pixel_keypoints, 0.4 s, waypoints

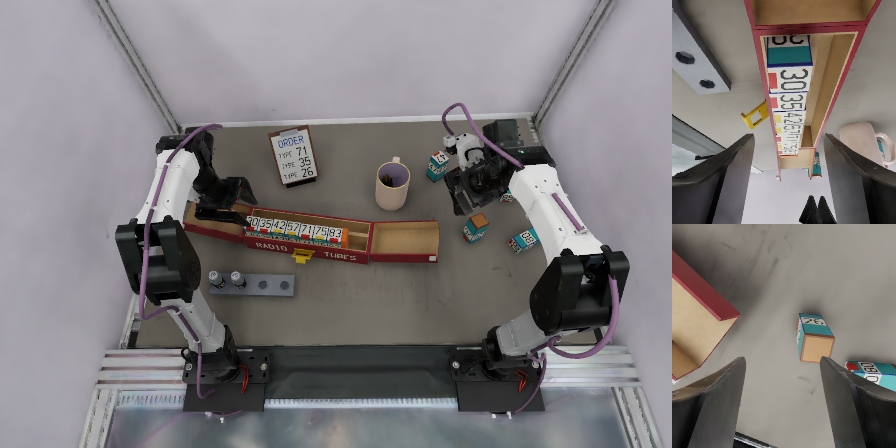R 308 -49 924, -18 11 98, 86 -46 21, 62. L -215 -27 955, 25 46 85, 17 -89 43, 57. Camera 965, -5 -49 -87

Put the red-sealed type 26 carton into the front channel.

R674463531631491529662471526 L388443500416461502408506498
